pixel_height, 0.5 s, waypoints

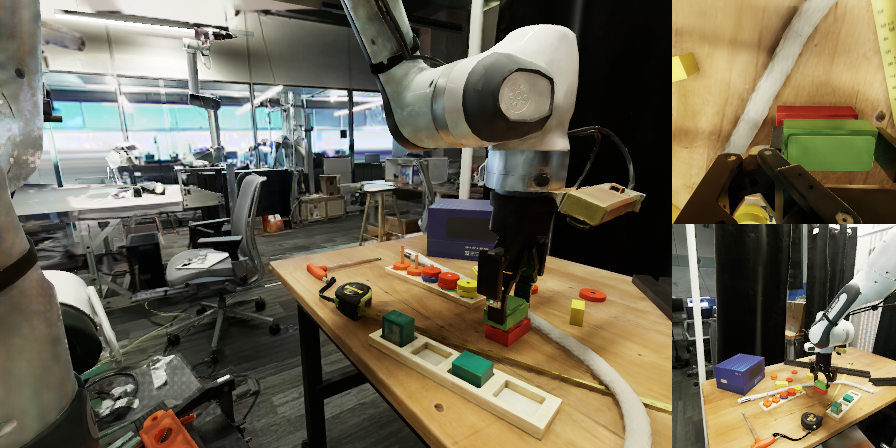R 232 222 420, -1 100 0, -79 -1 -61, 64. Camera 261, -1 21 98, 100 3 0

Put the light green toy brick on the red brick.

R513313034500500500460
